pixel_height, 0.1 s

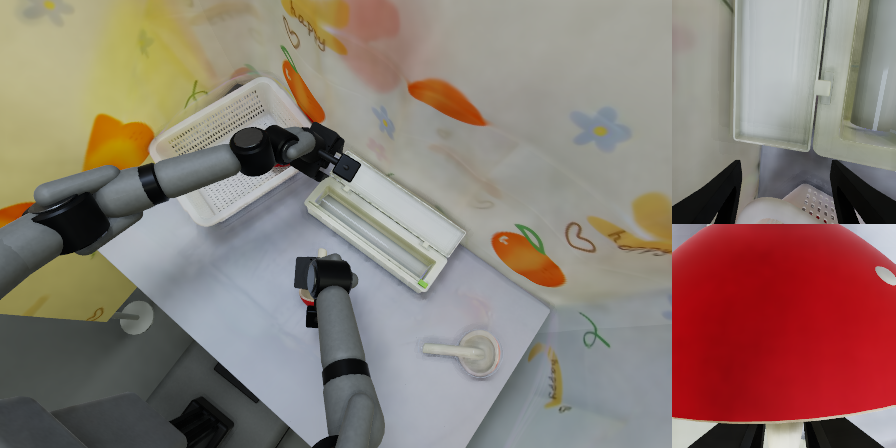R -34 853 145, -1 98 21, -100 -2 6, 21. L -9 751 371, 40 91 12, -51 33 -79, 54. Camera 897, 0 96 29, 100 0 0

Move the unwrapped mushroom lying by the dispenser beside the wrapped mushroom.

R323270078500500498479 L331163146500500500501
